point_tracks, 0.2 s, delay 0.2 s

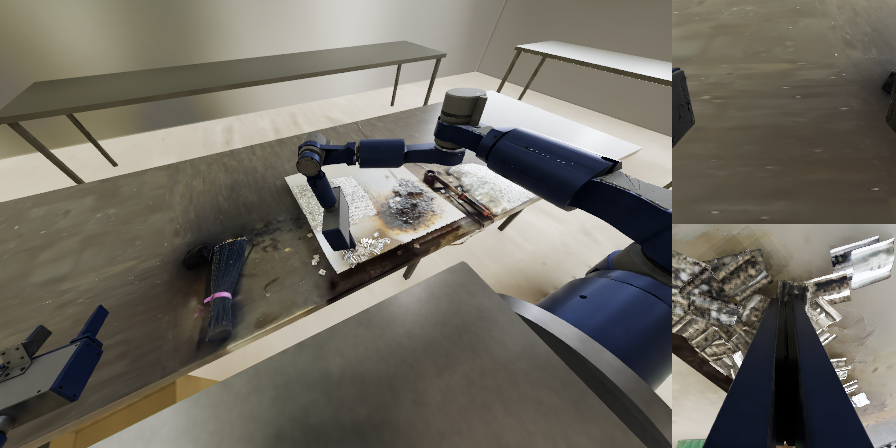R 46 63 661, 34 61 72, 2 -76 64, 0. L -530 200 430, -40 -42 82, 91 -31 28, 86. Base. Head -25 50. Camera 594, 0 -64 -76
0: (338.3, 220.1, 0.576)
1: (351.1, 247.2, 0.655)
2: (350.9, 241.8, 0.668)
10: (24.5, 385.8, 0.332)
11: (103.9, 312.5, 0.445)
12: (37.5, 335.9, 0.415)
base: (0.000, 0.000, 0.000)
head: (-0.436, 0.871)

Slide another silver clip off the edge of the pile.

0: (334.4, 220.1, 0.577)
1: (347.7, 247.1, 0.656)
2: (347.6, 241.8, 0.669)
10: (24.6, 385.8, 0.332)
11: (103.8, 312.5, 0.445)
12: (37.5, 336.0, 0.415)
base: (0.000, 0.000, -0.001)
